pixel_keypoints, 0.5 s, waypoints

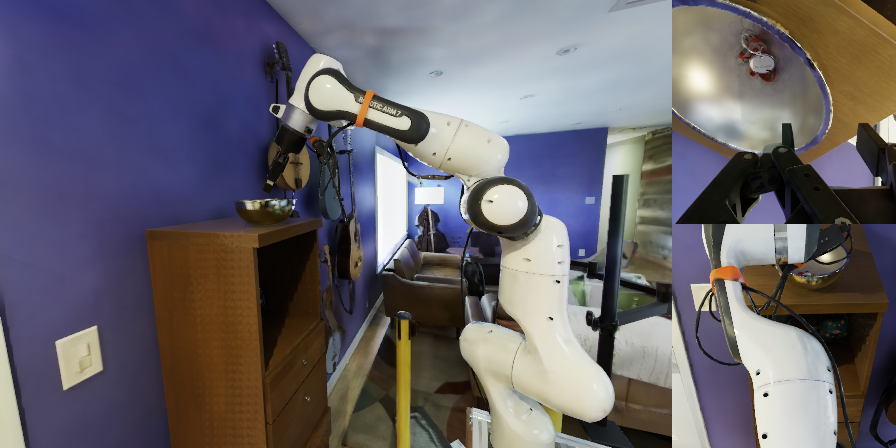R -185 -105 741, -49 82 31, 10 40 -91, 50. Camera 695, -4 -99 -12

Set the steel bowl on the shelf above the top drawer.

R453386496435440499432451488
